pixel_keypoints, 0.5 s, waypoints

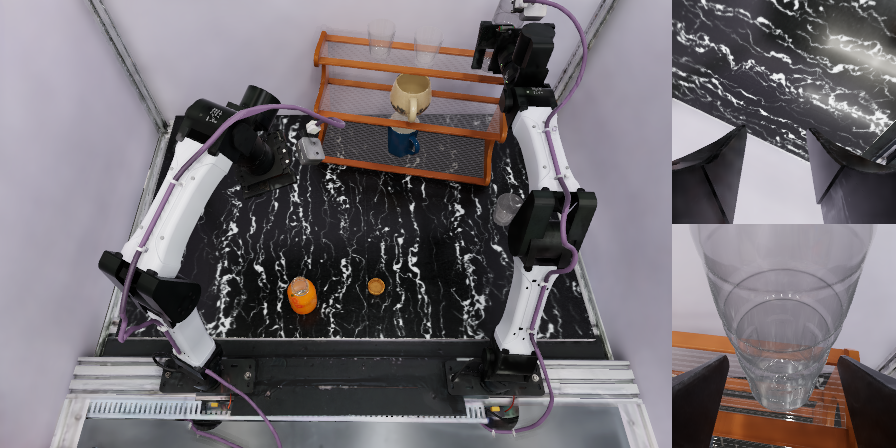R 364 -396 927, 6 -82 57, 100 4 -4, 89. L -151 -87 820, 17 15 97, 28 94 -19, 50. Camera 967, -2 -50 -86

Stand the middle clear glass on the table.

R675290475639234472693236471 L398407500428460500419407501
